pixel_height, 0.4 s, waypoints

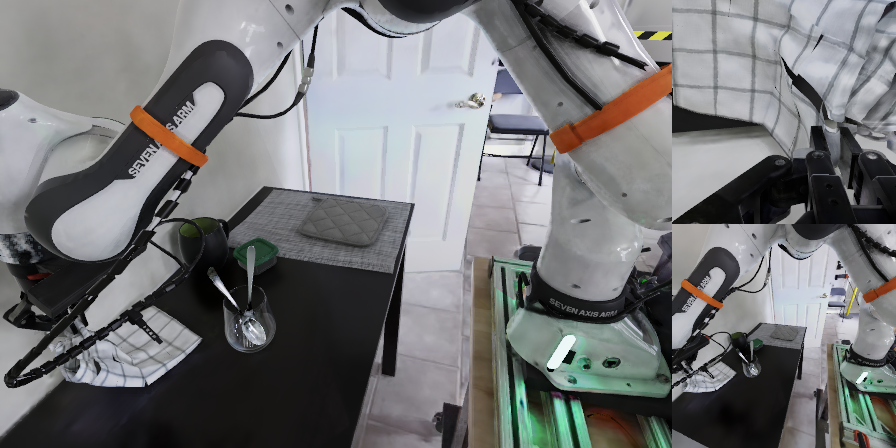R -405 415 406, -19 97 13, -43 3 -90, 9. Camera 552, -2 53 85, 100 3 0

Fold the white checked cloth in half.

R093299169498497497491
